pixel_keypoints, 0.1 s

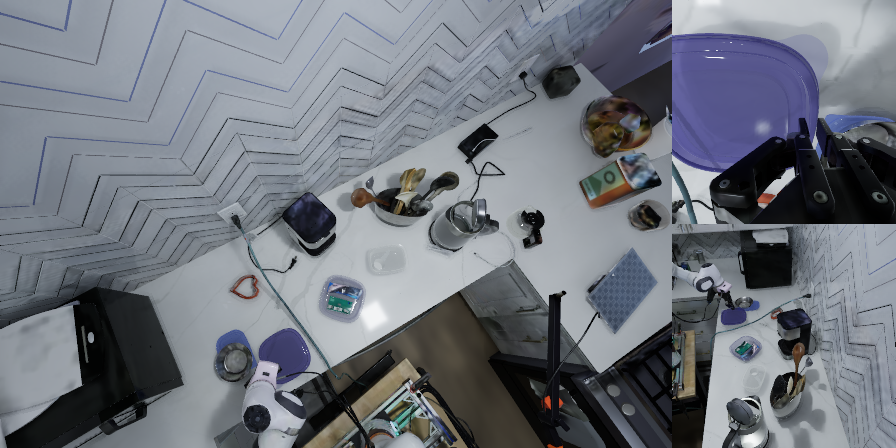R -255 518 1179, -15 7 99, -86 49 -16, 15. Camera 1348, 0 -30 -95

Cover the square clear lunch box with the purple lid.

R427736500432713499427718501
